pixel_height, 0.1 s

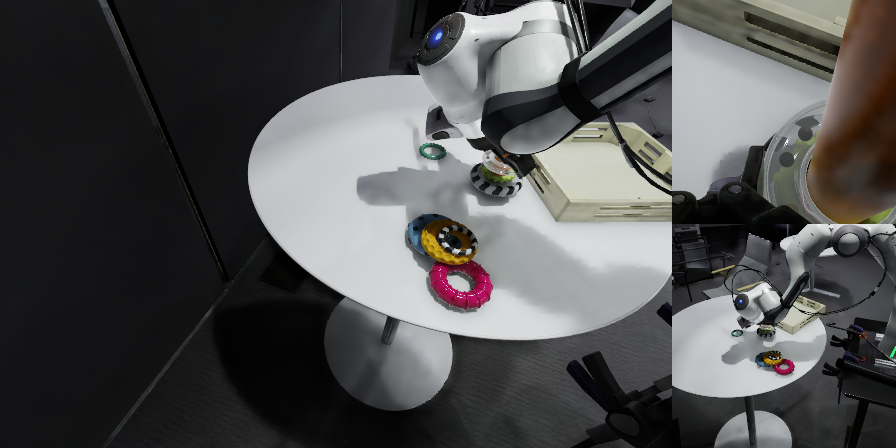R 348 384 541, 64 73 26, 41 -4 -91, 84. Camera 439, 1 72 69, 100 -1 0

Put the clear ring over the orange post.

R500163043505499498460
